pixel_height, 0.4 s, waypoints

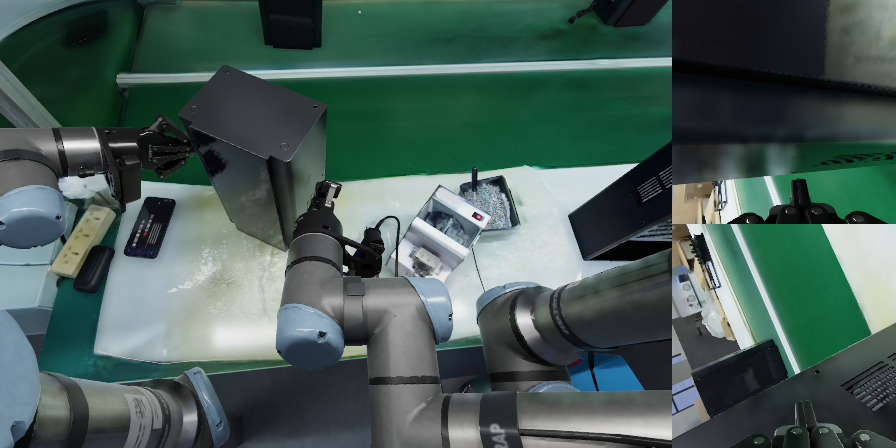R 0 519 333, 3 42 90, -34 85 -39, 1. L -233 537 434, 78 44 45, -32 89 -33, 1. Camera 753, 4 89 45, 100 -5 0

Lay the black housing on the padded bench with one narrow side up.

R329187230491487499499 L189158212494505498499
